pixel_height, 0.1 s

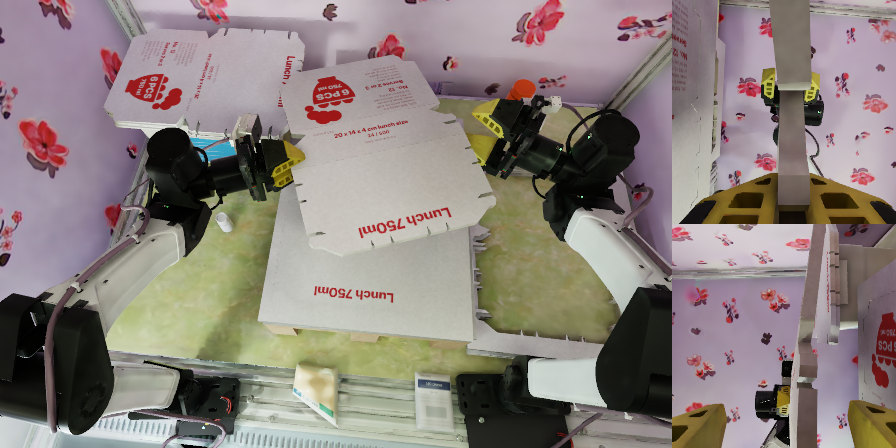R 214 510 407, -86 -1 52, 0 100 1, 59. L -66 518 351, 97 0 26, -2 -100 8, 8. Camera 803, -1 91 41, 100 2 0

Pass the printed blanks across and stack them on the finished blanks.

R489143257495515501495 L279143316508487495492
